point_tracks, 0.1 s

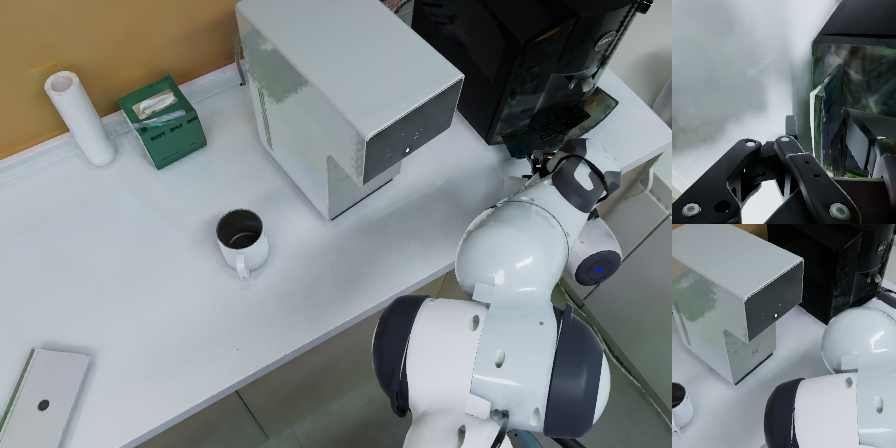R 375 -109 1152, -2 -51 86, -2 -86 -51, 40. Camera 1019, 0 -47 -88
0: (550.0, 196.9, 1.048)
1: (527.3, 181.7, 1.167)
2: (531.9, 153.8, 1.137)

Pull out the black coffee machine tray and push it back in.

0: (548.0, 187.5, 1.074)
1: (526.3, 174.6, 1.193)
2: (530.7, 147.0, 1.164)
